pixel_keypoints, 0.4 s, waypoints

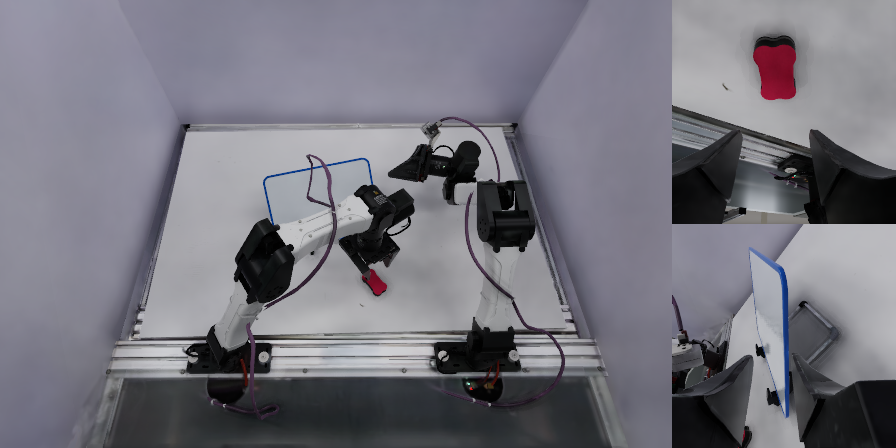R 160 -145 1022, -98 -17 6, 9 -18 98, 34. L 99 111 926, 0 50 87, 82 -50 28, 58. Camera 959, 0 -49 -87

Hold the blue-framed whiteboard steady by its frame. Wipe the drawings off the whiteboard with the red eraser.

R600433500557423496556422504 L544535505552553505526579502
